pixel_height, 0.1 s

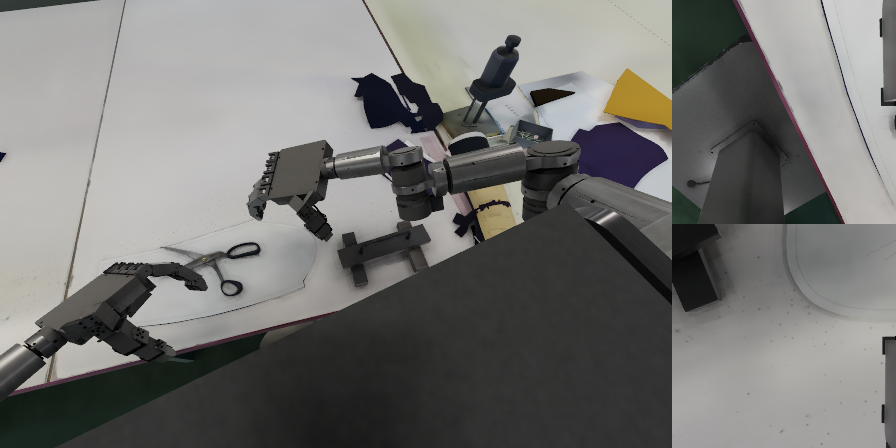R -73 610 350, 33 94 -6, 53 -24 -81, 151, tips -102 -2 163, -203 -163 124, -184 -190 127, -51 -80 41, -35 -101 42. L -338 599 92, 43 79 -43, -28 57 77, 124, tips -107 25 157, -172 156 137, -150 179 139, -47 84 40, -29 104 40. Base. Head -25 61. Camera 763, -1 88 48, 100 1 0

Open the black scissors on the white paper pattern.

R311214163500500500499t500500500i500500500r500500499l500500500 L148331188500500501498t500500500i501499500r500500501l500500500 E501500
